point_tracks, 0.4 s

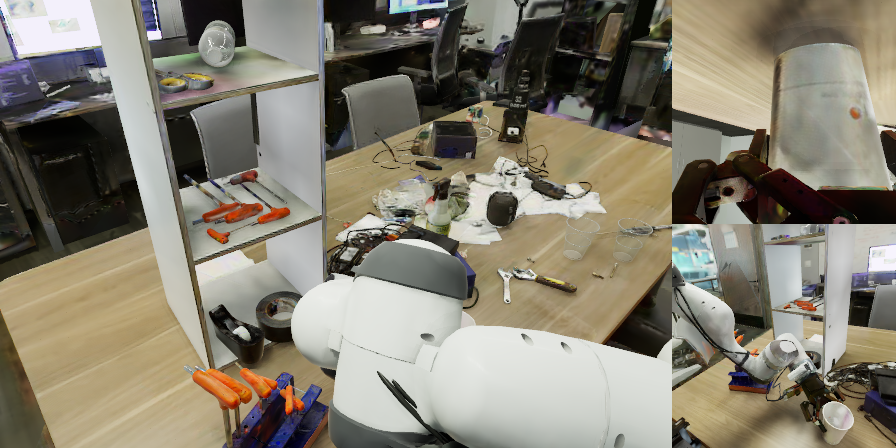R 256 253 1047, 80 38 46, -22 -52 83, 78. Camera 836, 0 -85 -53
0: (411.1, 321.3, 0.992)
1: (459.6, 353.0, 1.006)
2: (441.2, 321.6, 1.087)

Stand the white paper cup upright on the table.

0: (404.4, 326.8, 1.006)
1: (452.3, 358.0, 1.020)
2: (434.5, 326.7, 1.101)
